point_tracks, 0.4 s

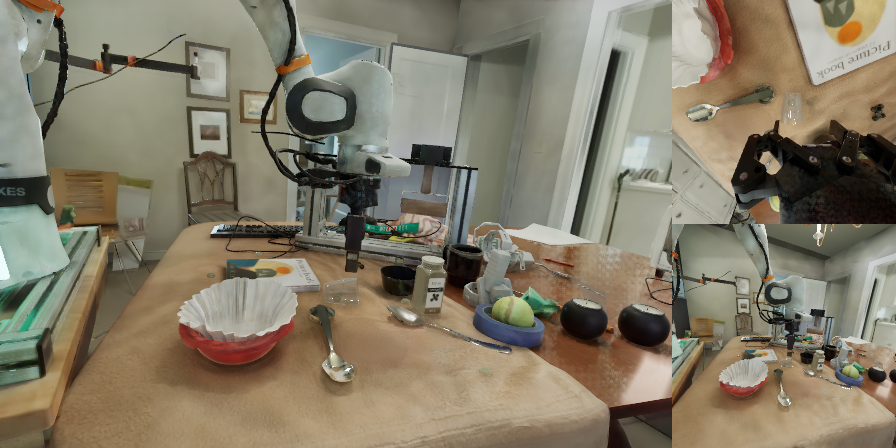R 31 75 643, -7 97 21, 9 -20 97, 88. Camera 284, 7 -97 -21
0: (358.0, 200.5, 0.618)
1: (351.0, 274.1, 0.591)
2: (353.8, 255.6, 0.696)

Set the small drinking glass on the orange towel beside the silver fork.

0: (355.5, 220.8, 0.612)
1: (347.9, 295.9, 0.585)
2: (351.6, 274.0, 0.690)
